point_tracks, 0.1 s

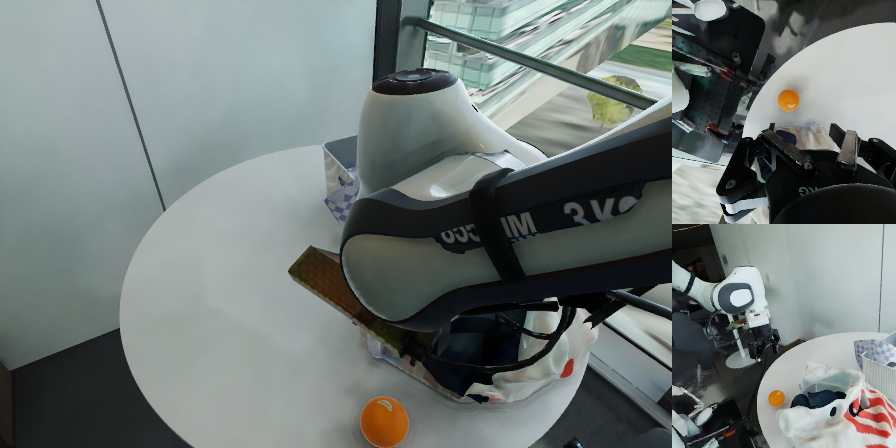R 65 150 571, 1 78 63, -73 -42 54, 88. Camera 706, 0 -77 -64
0: (392.4, 274.7, 0.496)
1: (421.2, 365.3, 0.543)
2: (354.6, 317.9, 0.600)

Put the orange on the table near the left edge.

0: (393.9, 334.0, 0.541)
1: (419.1, 412.0, 0.590)
2: (358.0, 362.8, 0.647)
